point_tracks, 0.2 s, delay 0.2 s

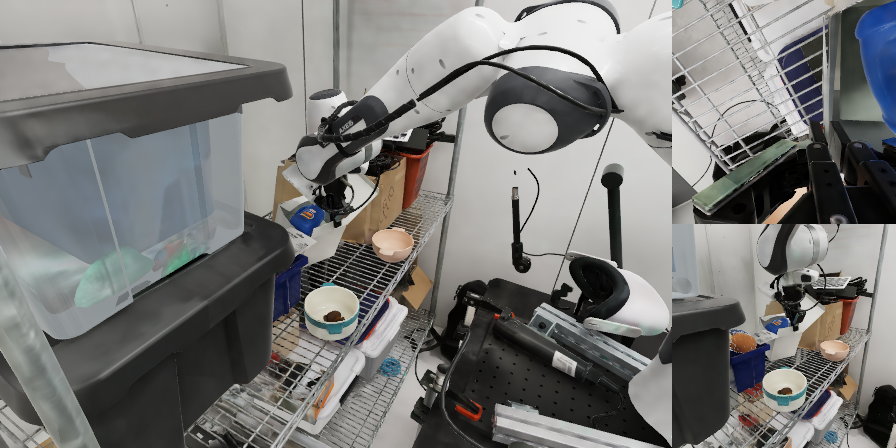R 0 -7 1023, 6 75 66, -56 -52 65, 10. Camera 650, 0 -87 -49
0: (332.8, 183.6, 0.944)
1: (339.3, 224.3, 1.013)
2: (332.8, 218.3, 1.033)

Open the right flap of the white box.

0: (334.2, 186.8, 0.913)
1: (334.8, 229.1, 0.982)
2: (332.1, 221.3, 1.004)
